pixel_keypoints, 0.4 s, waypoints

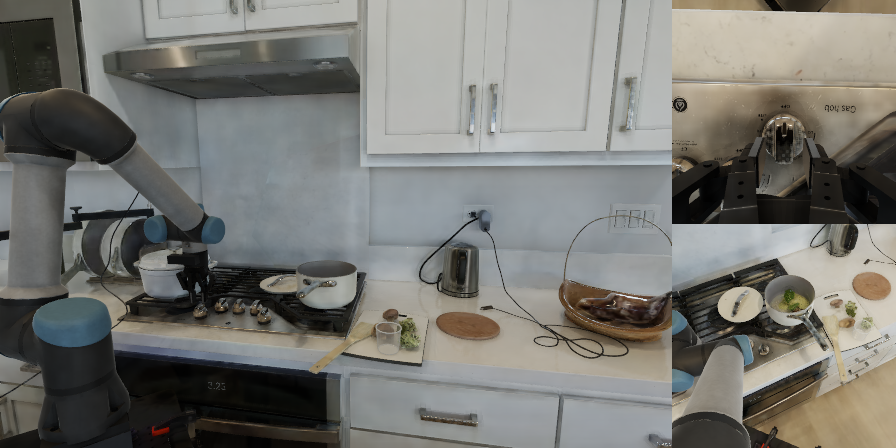R -442 236 1200, 1 99 17, -98 -2 18, 30. Camera 512, -1 -99 -17

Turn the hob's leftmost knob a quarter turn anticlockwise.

R362563504370618505359616503
